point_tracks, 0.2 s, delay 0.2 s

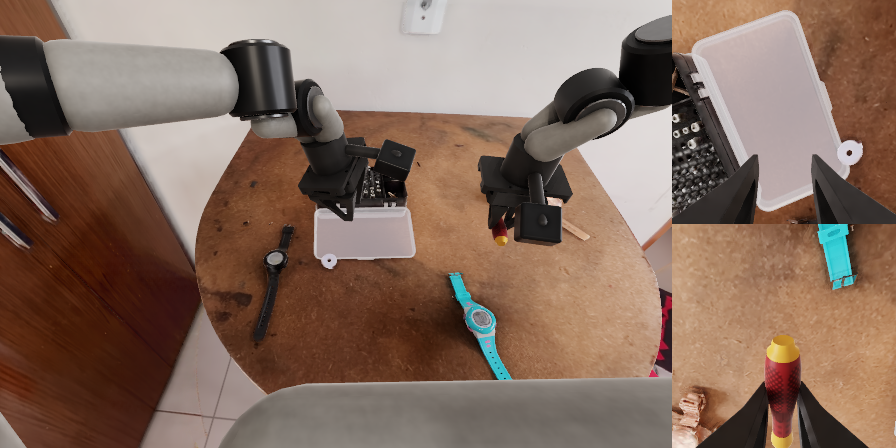R 241 -3 489, 2 67 74, -98 -14 14, 18. L 22 -26 510, 30 64 70, -33 76 -55, 33. Base. Camera 443, -2 -68 -73
0: (533.9, 154.9, 0.400)
1: (512.7, 223.7, 0.487)
2: (485.9, 220.3, 0.492)
10: (324.6, 143.2, 0.425)
11: (344.6, 219.9, 0.495)
12: (355.4, 194.4, 0.524)
base: (0.000, 0.000, 0.000)

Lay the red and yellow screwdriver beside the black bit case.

0: (505.8, 132.6, 0.424)
1: (488.5, 201.4, 0.512)
2: (467.6, 199.6, 0.515)
10: (299.5, 162.8, 0.415)
11: (333.5, 235.8, 0.483)
12: (341.9, 207.4, 0.513)
base: (0.000, 0.000, 0.001)
